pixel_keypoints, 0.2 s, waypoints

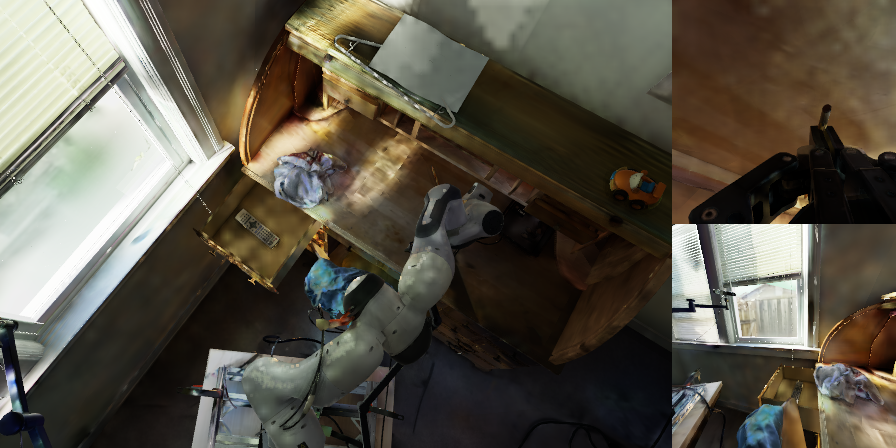R 371 -76 1527, -13 -21 97, -97 23 -8, 5. Camera 1666, 0 -32 -95

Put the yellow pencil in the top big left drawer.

R621473497609464497604465497
